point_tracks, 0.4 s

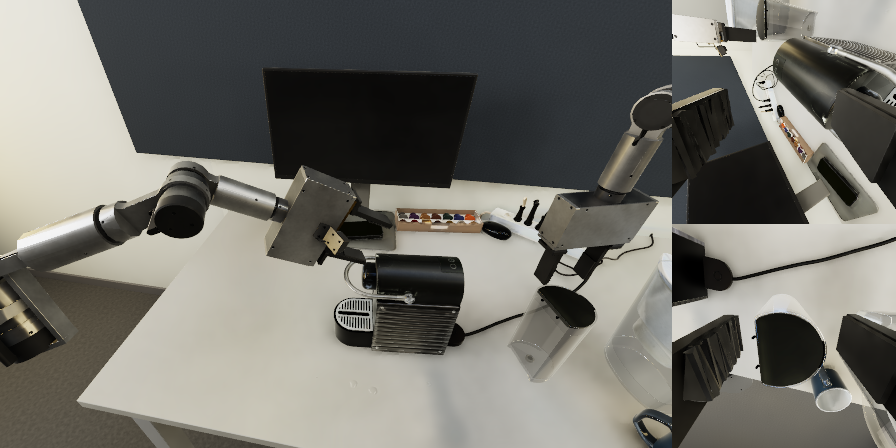R 423 89 596, 0 81 59, 99 -8 12, 72. L 58 26 551, 84 27 47, -48 77 41, 72. Base. Head 0 36. Camera 654, 0 -81 -59
0: (594.1, 219.5, 0.525)
1: (540.7, 274.6, 0.590)
2: (585.2, 269.6, 0.601)
10: (308.2, 219.3, 0.495)
11: (355.9, 258.3, 0.570)
12: (384.0, 218.0, 0.532)
base: (0.000, 0.000, 0.000)
head: (0.000, 0.631)

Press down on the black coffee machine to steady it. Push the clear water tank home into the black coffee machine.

0: (594.1, 219.5, 0.525)
1: (540.6, 274.6, 0.590)
2: (585.1, 269.6, 0.601)
10: (308.2, 219.3, 0.495)
11: (356.0, 258.2, 0.570)
12: (383.9, 218.0, 0.532)
base: (0.020, 0.005, 0.006)
